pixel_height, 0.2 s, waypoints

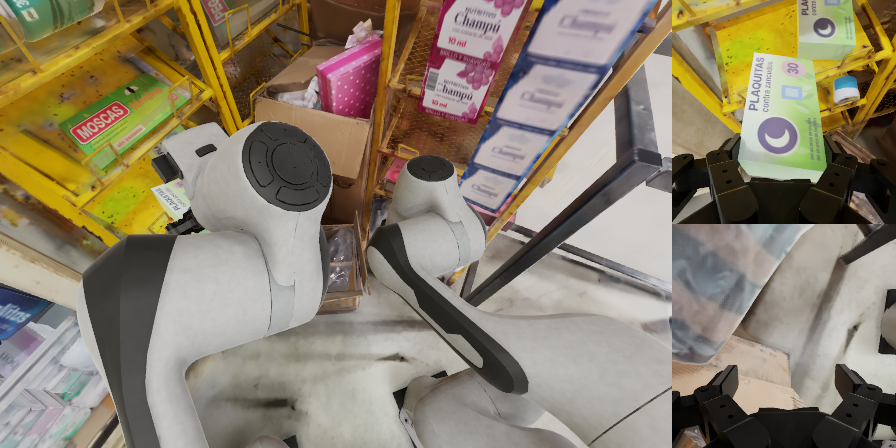R 145 639 299, 1 100 0, 36 -1 -93, 85. L -218 388 265, -57 74 37, 67 15 73, 66. Camera 952, 0 84 54, 100 0 0

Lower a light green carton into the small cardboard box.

L222220551495509492460
